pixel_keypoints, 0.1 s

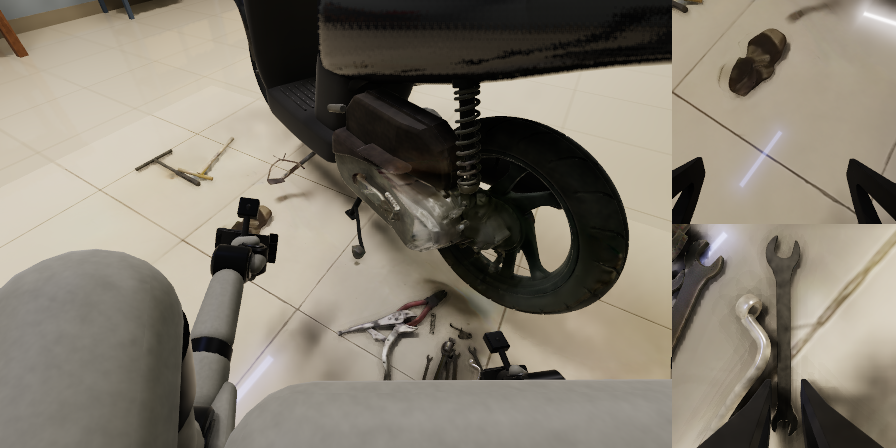R 371 382 804, -5 38 92, 99 -11 10, 18. L -209 43 814, -11 -11 99, 99 12 12, 89. Base. Camera 860, -1 -69 -72

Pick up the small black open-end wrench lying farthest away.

R679739501646735502657733501 L407539500438529500393522500 B500500500
